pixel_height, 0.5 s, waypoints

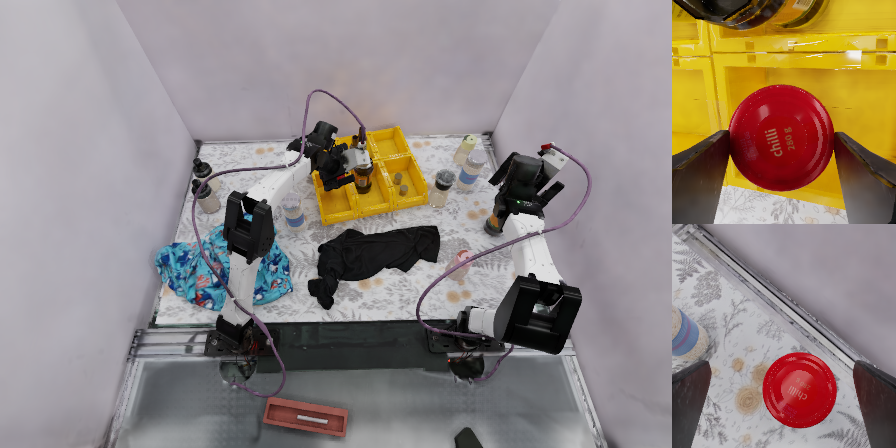R 482 732 546, 64 40 66, 69 9 -72, 90. L -23 823 669, 48 80 37, 20 31 -93, 66. Camera 949, -3 86 51, 100 3 0

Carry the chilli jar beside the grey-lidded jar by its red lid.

R515203170479500506501 L337176128500499500459
